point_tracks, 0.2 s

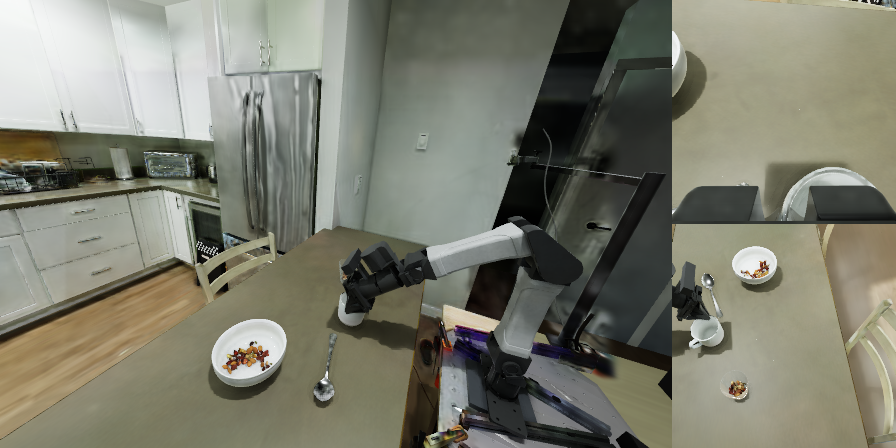R 39 254 662, -73 46 50, 37 -34 86, 5. Camera 532, 8 -94 -34
0: (383.3, 298.3, 0.602)
1: (347.7, 313.4, 0.651)
2: (350.4, 307.7, 0.673)

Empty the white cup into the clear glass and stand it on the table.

0: (384.8, 300.4, 0.606)
1: (350.5, 315.0, 0.659)
2: (352.5, 310.1, 0.676)
